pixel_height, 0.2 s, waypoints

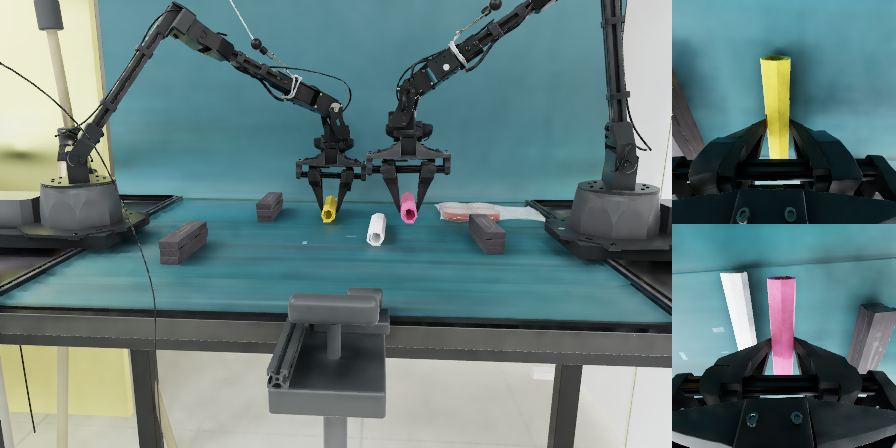R 134 205 997, 2 100 0, 99 -2 -11, 26. L -14 243 1172, -2 100 -1, 100 2 -3, 27. Camera 265, 0 23 97, 100 0 0

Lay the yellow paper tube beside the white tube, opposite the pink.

R408222029500500501498 L333183073502501497498
